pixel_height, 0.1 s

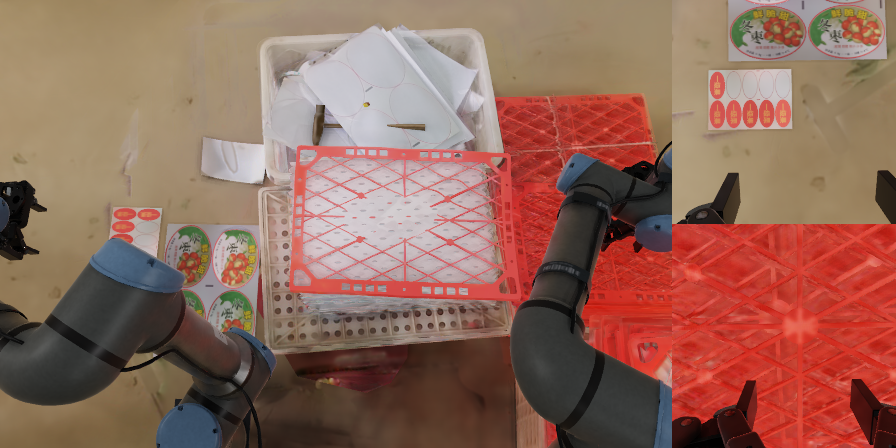R 597 1301 401, -2 98 -20, 100 1 -3, 65. L -613 1266 422, 25 97 -1, -2 0 -100, 87. Camera 1588, 0 94 33, 100 0 0

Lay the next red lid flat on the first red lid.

R618251274500500500501 L040232322500500500501
